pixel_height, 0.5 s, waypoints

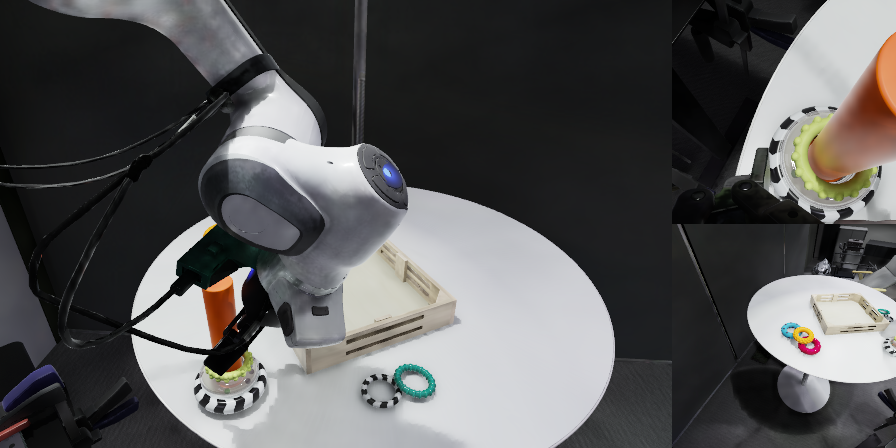R -140 429 450, -55 80 24, 35 -4 94, 88. Camera 533, 0 48 88, 100 -1 0

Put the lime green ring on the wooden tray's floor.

R234363055500511512500
